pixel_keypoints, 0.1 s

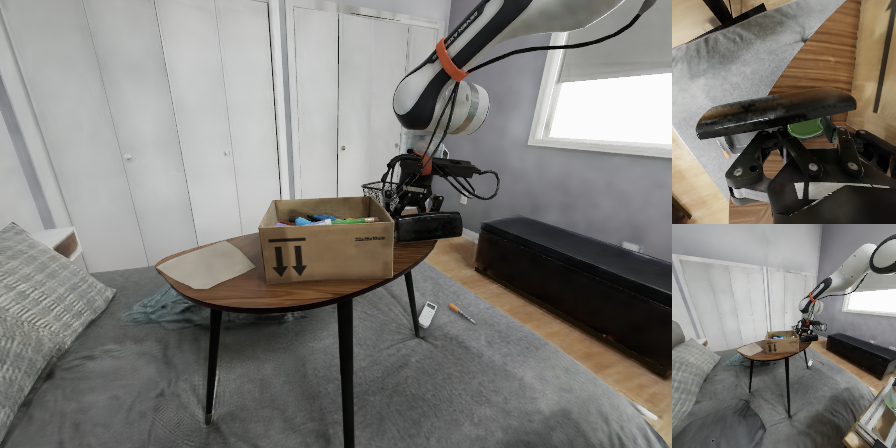R 168 18 707, -11 97 22, -99 -9 -8, 56. Camera 261, -3 -95 -31

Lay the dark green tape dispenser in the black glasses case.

R581431497579508495565506501
